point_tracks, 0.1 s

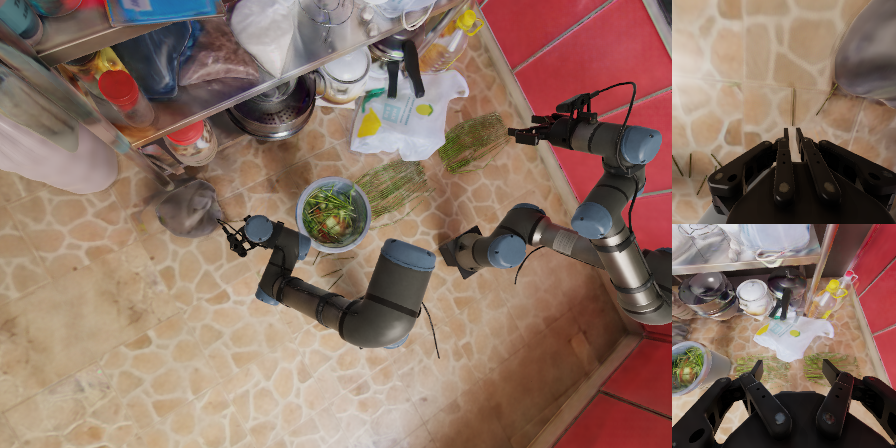R 523 -282 1002, -44 -38 81, 85 -45 26, 88. L -283 34 1267, -23 8 97, -57 -82 -7, 14. Camera 1404, 24 -8 -97
0: (560.4, 132.0, 0.905)
1: (506.1, 132.2, 0.988)
2: (533.3, 117.9, 1.016)
10: (257.8, 231.6, 1.151)
11: (254.6, 229.7, 1.266)
12: (260.1, 237.3, 1.269)

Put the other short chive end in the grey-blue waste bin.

10: (251.6, 233.5, 1.200)
11: (249.0, 231.6, 1.315)
12: (254.2, 238.9, 1.318)
